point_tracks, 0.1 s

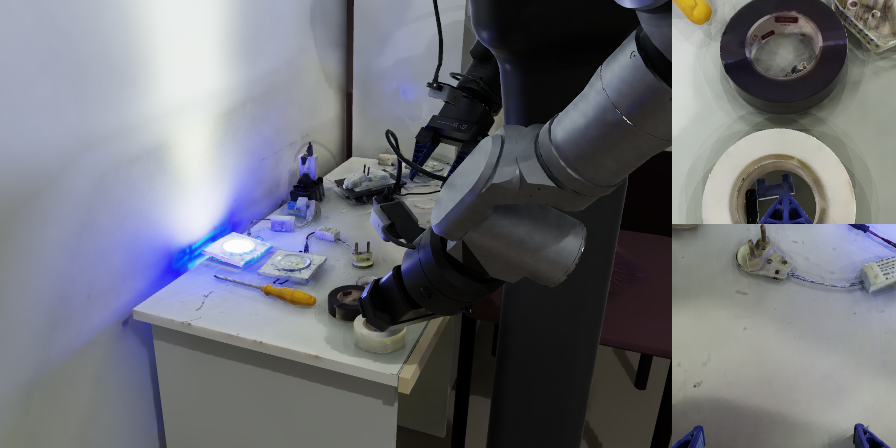R 156 -76 1095, -56 81 -20, -67 -29 69, 68. L 60 124 800, -32 40 86, 90 -16 41, 0. Camera 444, 0 -92 -38
0: (464.4, 124.7, 1.119)
1: (448.2, 185.7, 1.065)
2: (408.8, 173.3, 1.125)
10: (426.8, 294.4, 0.697)
11: (390.9, 321.9, 0.804)
12: (376.9, 325.5, 0.796)

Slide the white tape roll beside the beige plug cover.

0: (464.3, 124.6, 1.119)
1: (448.3, 185.6, 1.065)
2: (408.7, 173.2, 1.125)
10: (442.5, 286.3, 0.714)
11: (408.6, 313.9, 0.822)
12: (394.8, 317.2, 0.815)
